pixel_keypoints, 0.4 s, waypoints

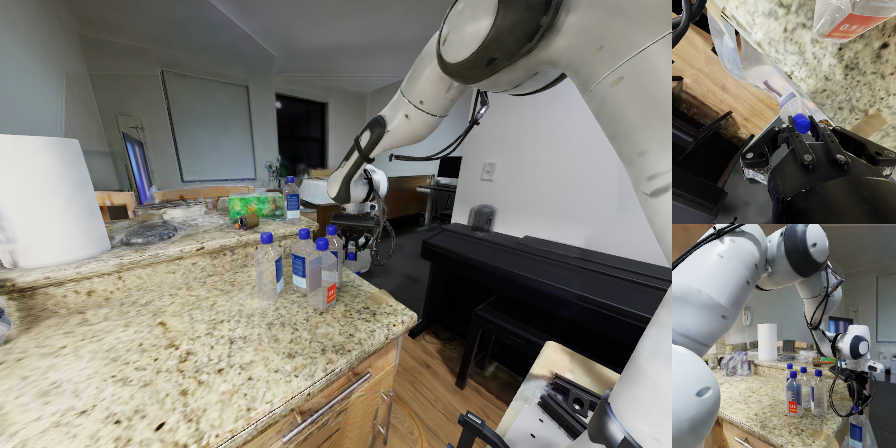R 57 119 787, -2 96 29, -98 -7 18, 31. Camera 363, 2 -96 -29

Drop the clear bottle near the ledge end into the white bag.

R517502494518548498513548491
